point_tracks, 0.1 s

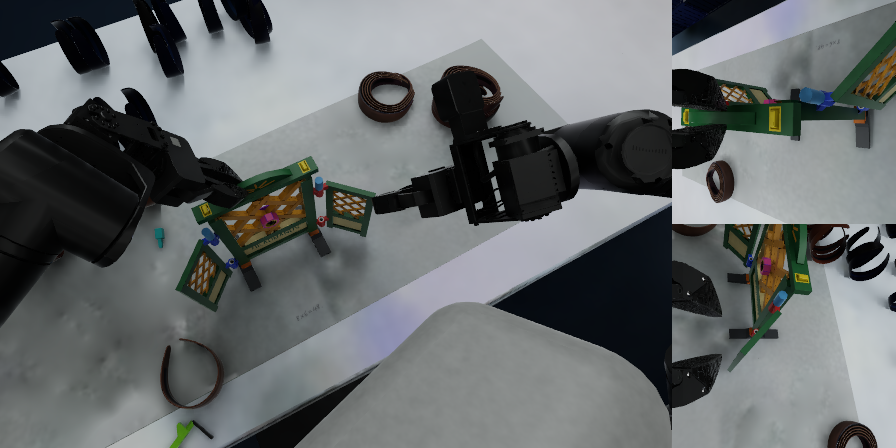R 83 -39 646, -45 4 89, 85 -30 44, 38. L -153 -56 645, 45 11 89, -46 -82 33, 12. Camera 872, 0 -38 -93
0: (438.0, 190.7, 0.539)
1: (373.1, 204.4, 0.634)
2: (401.9, 194.6, 0.659)
10: (181.4, 172.4, 0.539)
11: (236.7, 181.2, 0.651)
12: (244.3, 197.0, 0.640)

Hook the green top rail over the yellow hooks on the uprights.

0: (438.1, 190.9, 0.539)
1: (373.1, 204.6, 0.634)
2: (401.9, 194.8, 0.659)
10: (182.7, 174.1, 0.543)
11: (238.8, 185.5, 0.653)
12: (243.5, 195.3, 0.646)
